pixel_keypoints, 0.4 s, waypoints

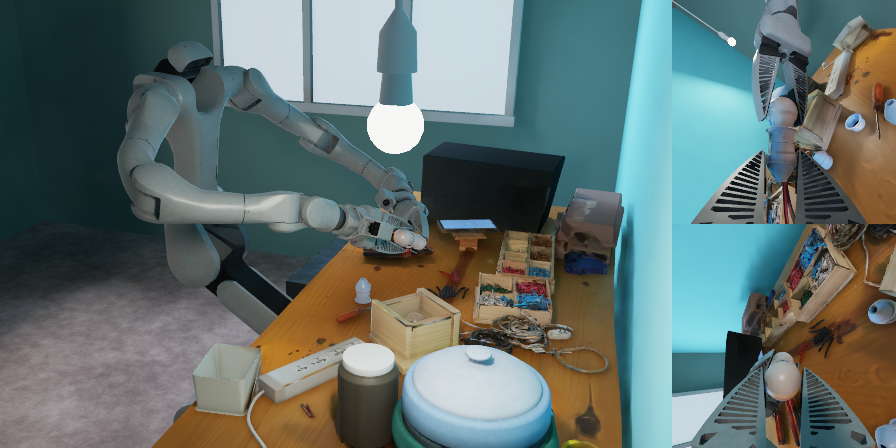R 169 35 1790, 69 19 70, -25 97 -2, 49. L 213 45 1839, 9 46 -88, -55 77 34, 40. Camera 828, 0 -94 -34

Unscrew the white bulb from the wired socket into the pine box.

R537507503571503502565539502 L573495500576537499588515501
